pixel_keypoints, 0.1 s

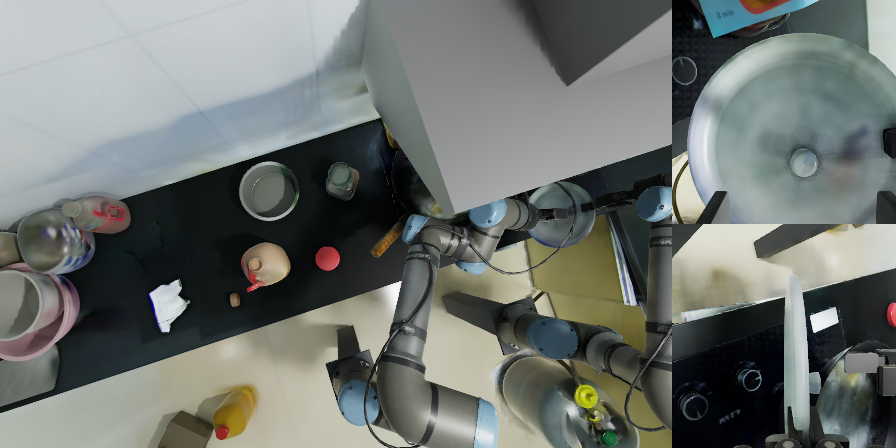R 686 -45 1018, -61 24 76, -79 -3 -62, 6. L 589 -17 1047, 80 3 59, 59 -10 -80, 87. Camera 1330, 0 -9 -100

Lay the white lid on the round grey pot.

R803456500750476498747475503 L690485505724486520698490490
